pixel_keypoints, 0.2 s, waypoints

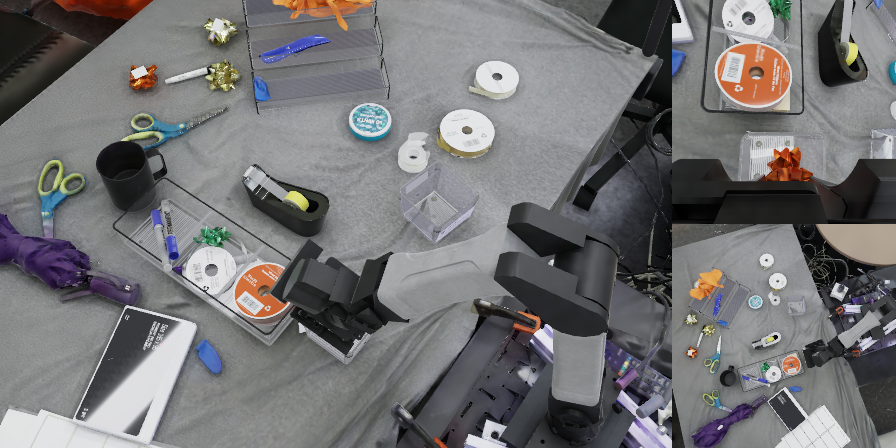R 25 145 1196, -21 4 98, 57 -81 16, 53. Camera 1151, 0 -53 -85

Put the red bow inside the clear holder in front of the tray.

R538647491505666492530610491
